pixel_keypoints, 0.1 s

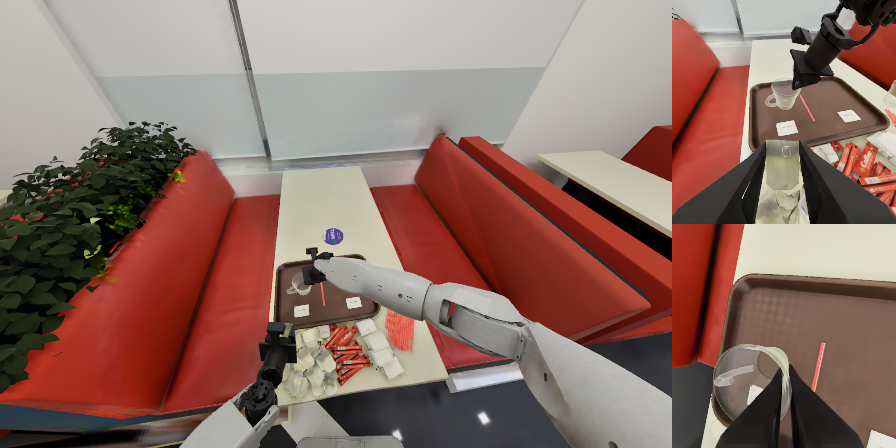R -104 221 871, -35 42 84, 91 -6 41, 7. L -154 327 673, 6 -34 94, 100 4 -5, 38. Base. Camera 847, 0 -72 -70

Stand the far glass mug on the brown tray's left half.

R483572499472582502476581496 L439709500458656500444654499 B500500500
